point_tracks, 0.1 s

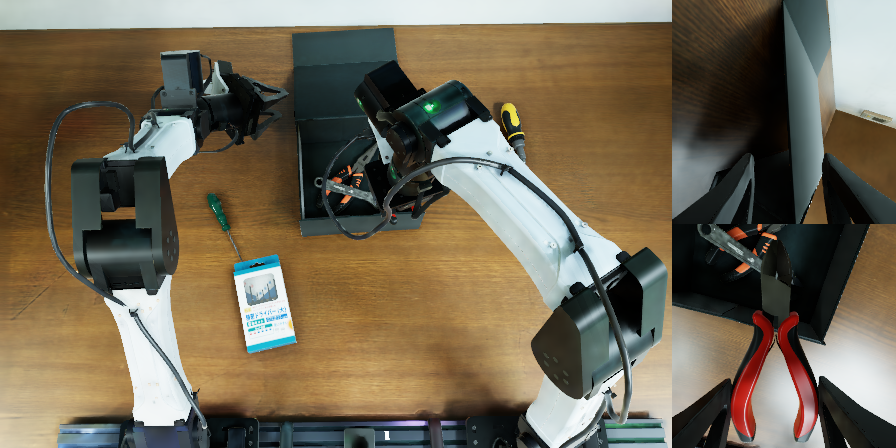R 88 -38 790, -4 26 96, 94 -31 12, 52. L -101 -207 961, 75 -26 61, 32 -67 -68, 41. Camera 903, 0 -34 -94
0: (413.0, 166.3, 0.674)
1: (374.7, 204.6, 0.786)
2: (421.7, 189.5, 0.794)
10: (216.3, 114.1, 0.888)
11: (281.8, 89.4, 0.941)
12: (273.1, 118.2, 0.982)

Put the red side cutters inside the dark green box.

0: (382.8, 136.8, 0.721)
1: (363.7, 167.6, 0.837)
2: (383.8, 165.1, 0.839)
10: (216.2, 114.2, 0.888)
11: (281.7, 89.4, 0.941)
12: (273.1, 118.3, 0.982)
